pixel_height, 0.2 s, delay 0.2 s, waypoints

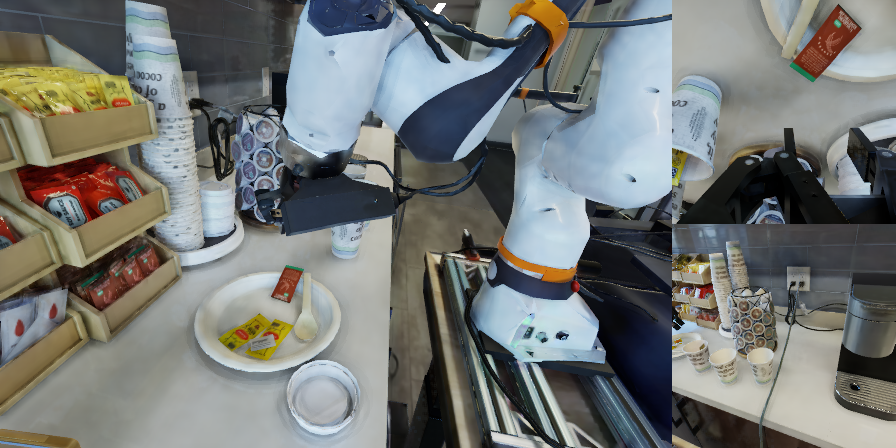R -45 254 480, -16 86 49, -92 6 -40, 44. Camera 393, 4 46 89, 100 -9 0

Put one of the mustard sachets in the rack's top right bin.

R276250114483478493501
